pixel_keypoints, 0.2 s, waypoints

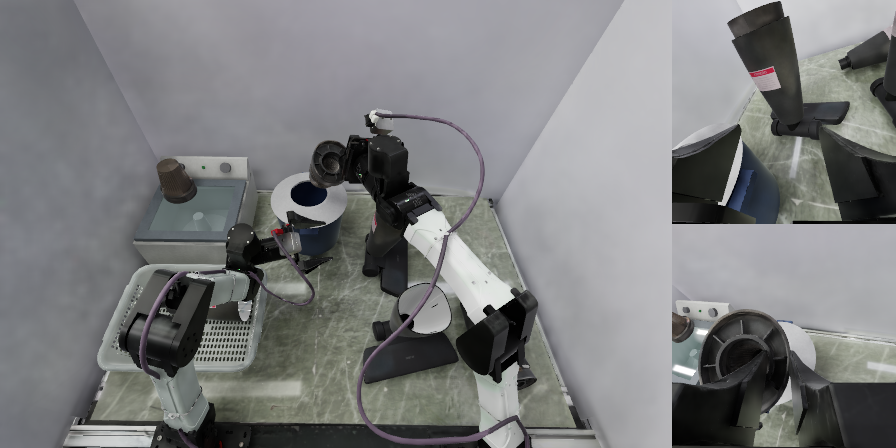R 26 -153 768, -33 -64 70, 92 -6 38, 24. L -29 42 810, 98 -21 7, 22 95 -23, 87. Camera 867, 2 -63 -78

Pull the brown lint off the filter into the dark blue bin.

R529440480506392481513392469 L423513494476513513461458495
